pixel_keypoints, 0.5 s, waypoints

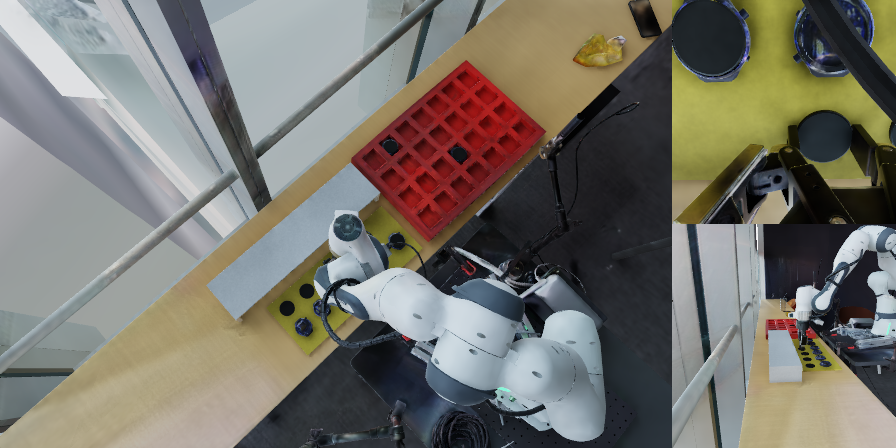R 23 97 1479, -1 27 96, -74 65 -19, 43. Camera 1466, 1 -28 -96

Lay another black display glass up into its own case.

R511535484513545482507553487
